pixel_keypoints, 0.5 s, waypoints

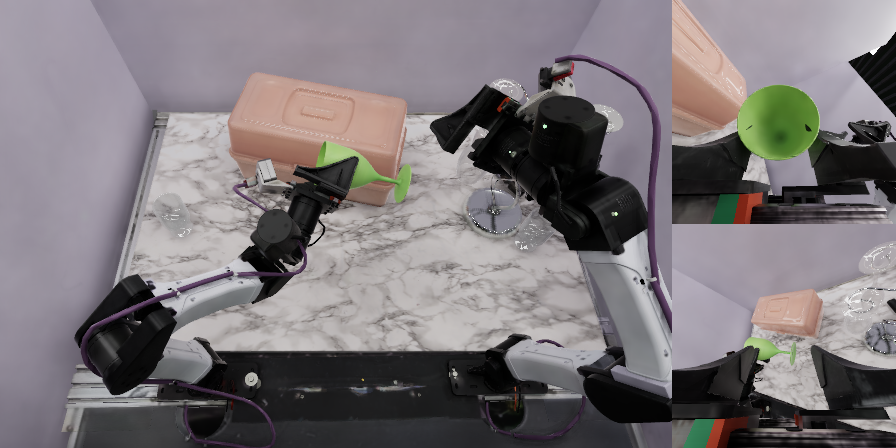R 198 -144 674, -29 -66 70, 83 19 52, 91. L 13 -105 797, 35 -90 25, 24 -18 -95, 77. Camera 955, 2 -50 -87

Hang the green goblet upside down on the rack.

R611482498555373460582433507 L478492465482388500492409450
